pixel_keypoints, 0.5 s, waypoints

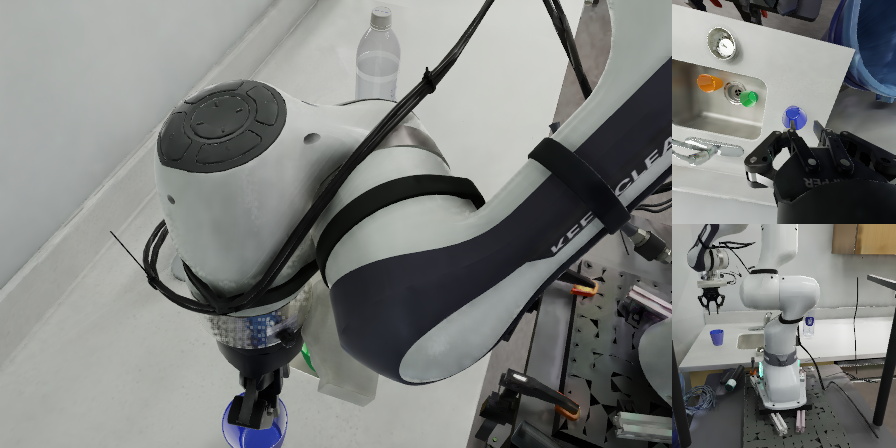R -62 164 551, 0 63 77, -19 76 -62, 39. Camera 733, 0 -63 -77

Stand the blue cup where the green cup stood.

R426660497446708496432784502
